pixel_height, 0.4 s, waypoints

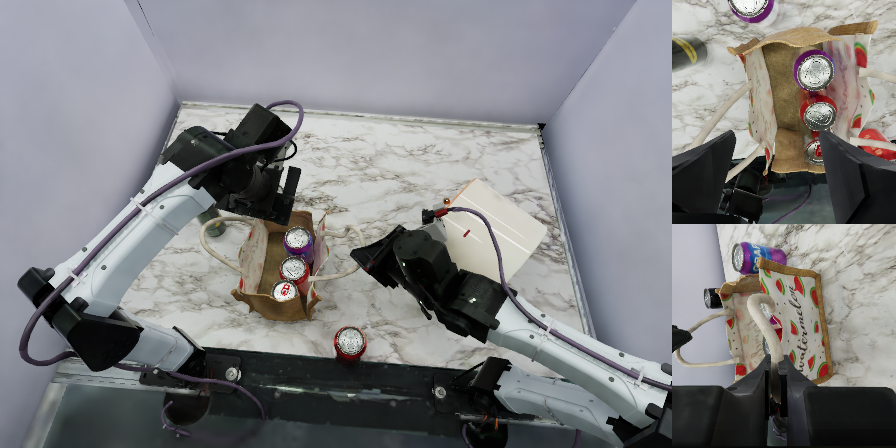R 58 654 296, -43 52 74, 61 77 -18, 9. L -126 606 357, 9 90 42, 97 1 -24, 78. Camera 855, 1 88 48, 100 -2 0

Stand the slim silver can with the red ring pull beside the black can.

R361253201500500500497 L274249218501491499496
